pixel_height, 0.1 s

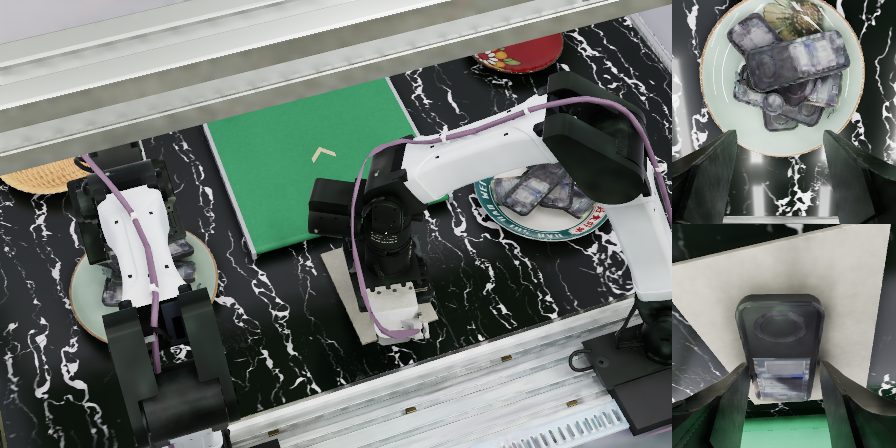R 62 1177 806, 2 100 0, -99 2 -16, 46. L -253 1053 773, -19 83 53, 94 0 34, 64. Camera 1198, 0 80 61, 100 0 0

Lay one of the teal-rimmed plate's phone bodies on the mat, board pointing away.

R382275024500500501455 L134242145500500500501
